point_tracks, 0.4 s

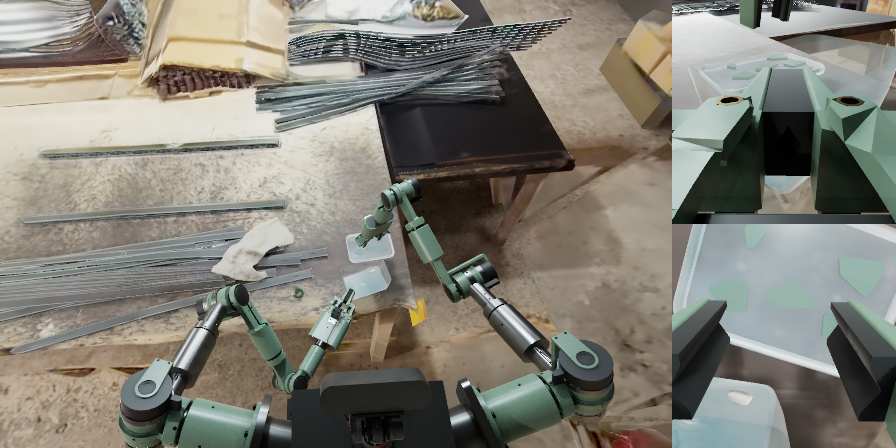R 124 58 1431, -7 38 92, 89 -39 23, 47. L 47 231 1331, 46 -68 58, 89 37 -27, 0. Camera 1321, -2 -55 -84
0: (376.2, 227.7, 1.320)
1: (362.5, 244.1, 1.423)
2: (379.0, 236.5, 1.438)
10: (333.3, 323.6, 1.262)
11: (352.8, 295.1, 1.328)
12: (347.4, 292.6, 1.334)

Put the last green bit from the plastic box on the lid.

0: (375.3, 228.3, 1.317)
1: (361.6, 245.3, 1.419)
2: (378.4, 237.1, 1.436)
10: (333.3, 323.6, 1.262)
11: (352.9, 295.2, 1.328)
12: (347.4, 292.6, 1.334)
